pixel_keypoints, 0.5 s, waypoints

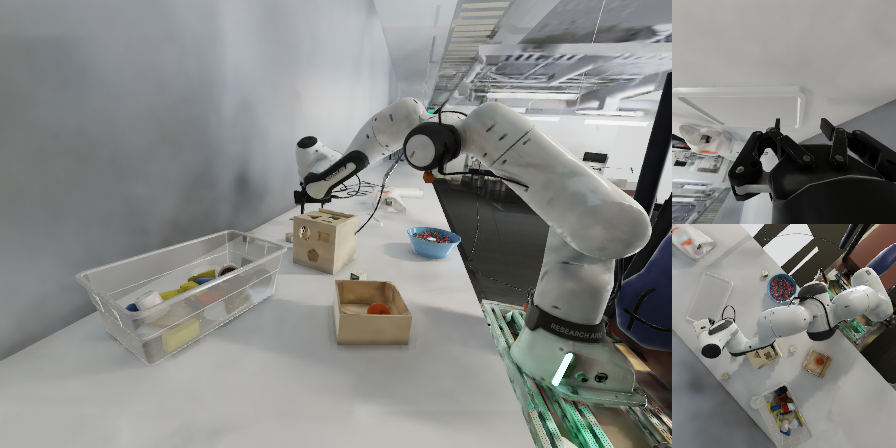R -98 -69 1195, -1 58 82, -100 6 -6, 74. Camera 358, 6 -96 -29

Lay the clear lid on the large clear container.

R473457518484483519465484519
